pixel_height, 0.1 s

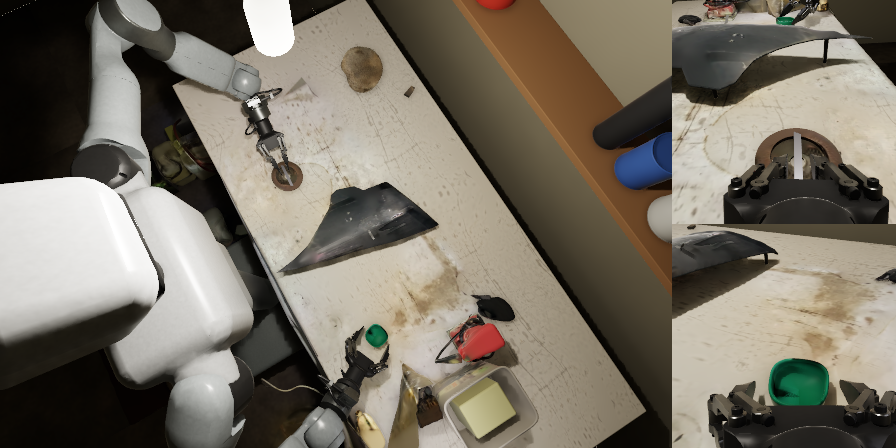R 119 1141 -103, 47 57 67, 82 0 -58, 89. L -163 1136 410, 38 53 -76, -90 0 -44, 26. Camera 1160, 0 98 20, 100 0 0

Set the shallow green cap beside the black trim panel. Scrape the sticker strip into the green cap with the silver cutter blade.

R377334017500500499500 L286173017500500500499
